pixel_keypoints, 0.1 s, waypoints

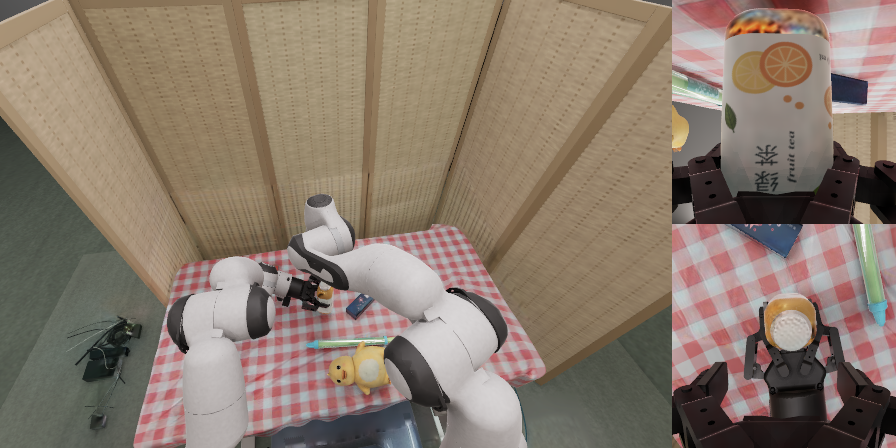R -51 160 1050, -2 68 73, -24 71 -67, 76. L -33 285 1166, 93 32 15, 14 -72 68, 52. Camera 1131, -1 -69 -72

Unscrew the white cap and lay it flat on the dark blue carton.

R486535500492550502483586496 L463594504493601492492611515
